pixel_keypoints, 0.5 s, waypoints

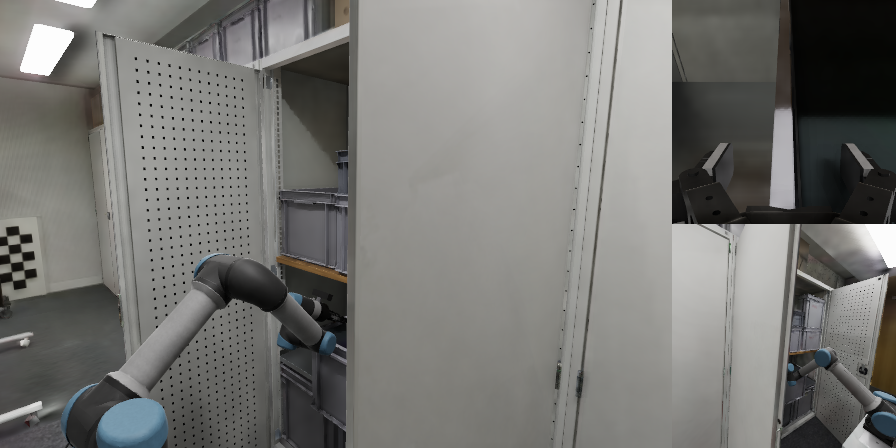R 16 392 1490, 64 37 67, 69 10 -71, 67. Camera 728, 0 -99 -14

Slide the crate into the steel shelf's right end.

R485630501502638485505639517
